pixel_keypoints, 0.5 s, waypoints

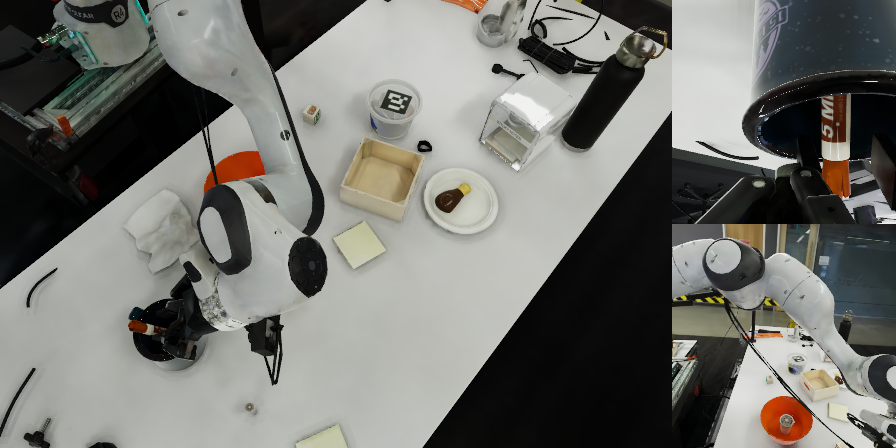R -276 162 807, -71 33 62, 1 89 -46, 33. Camera 903, 1 -46 -89

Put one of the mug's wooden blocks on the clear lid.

R414559460381573481392626492
